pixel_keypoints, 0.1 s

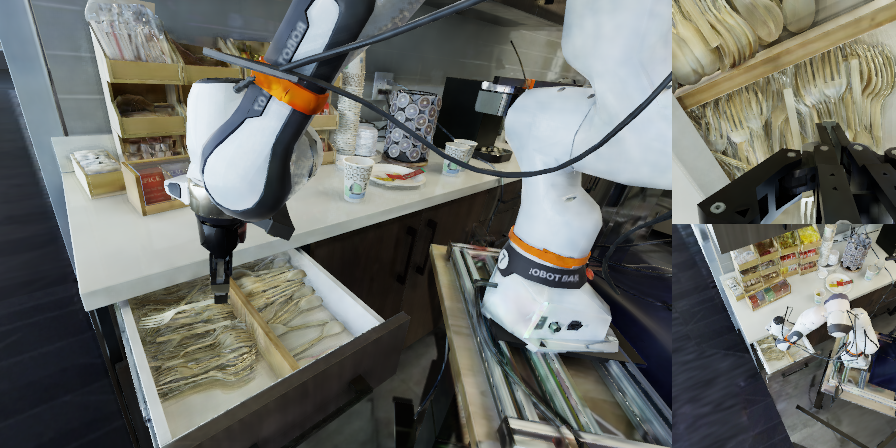R -197 122 558, -16 88 45, 26 48 -84, 6. Camera 361, 9 -89 -46

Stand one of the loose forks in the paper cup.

R388511496389596491388607500
